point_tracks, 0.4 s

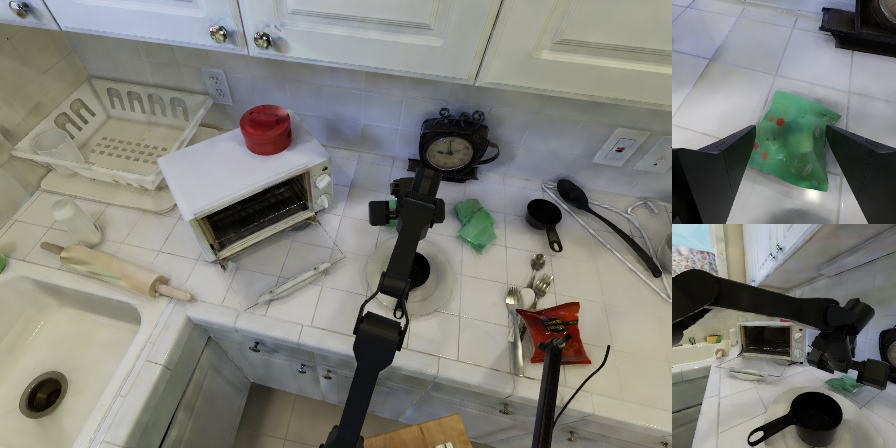R 174 -36 971, -3 -10 99, 100 -4 2, 66. Camera 820, -1 -58 -82
0: (410.8, 213.9, 0.851)
1: (384.6, 211.3, 0.970)
2: (416.3, 210.1, 0.972)

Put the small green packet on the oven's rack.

0: (391.0, 209.0, 0.840)
1: (379.2, 204.1, 0.969)
2: (416.2, 218.7, 0.941)
